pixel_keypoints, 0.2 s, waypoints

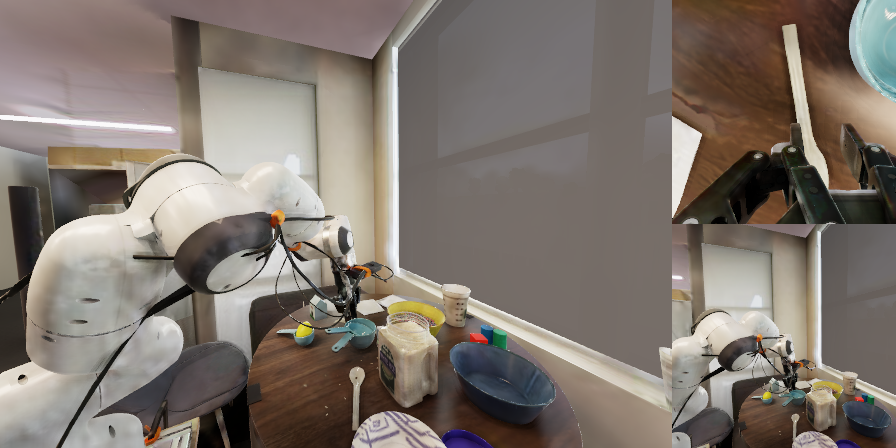R 52 317 721, 16 99 -2, -61 8 -79, 34. Camera 400, -2 -100 -6

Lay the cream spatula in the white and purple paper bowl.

R512588506521634512512645500
